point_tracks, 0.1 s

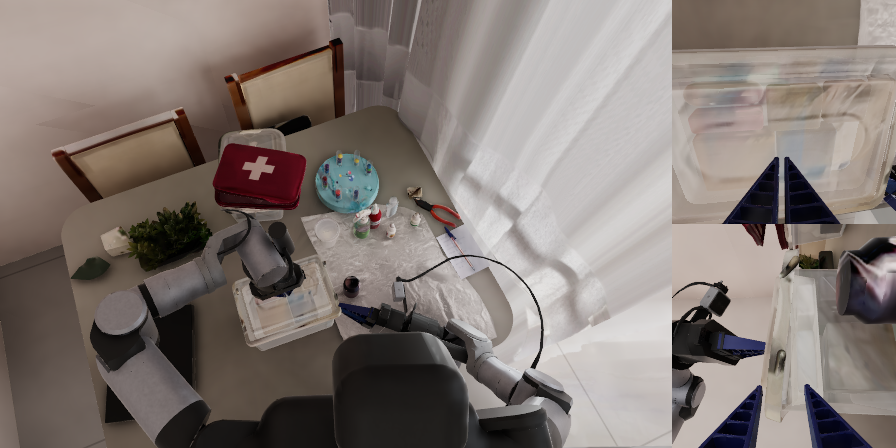R 15 202 1237, -92 -38 6, -10 38 92, 36. L -120 166 1217, 9 37 93, 93 -35 4, 7. Camera 1320, 0 -40 -91
0: (387.9, 326.4, 1.231)
1: (343.4, 304.2, 1.212)
2: (340.8, 309.6, 1.263)
10: (275.7, 279.9, 1.106)
11: (291.2, 291.3, 1.218)
12: (280.7, 295.3, 1.217)

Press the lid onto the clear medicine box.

0: (392.6, 327.6, 1.229)
1: (348.1, 305.4, 1.210)
2: (345.3, 310.8, 1.262)
10: (275.6, 279.9, 1.106)
11: (291.1, 291.3, 1.218)
12: (280.7, 295.2, 1.217)
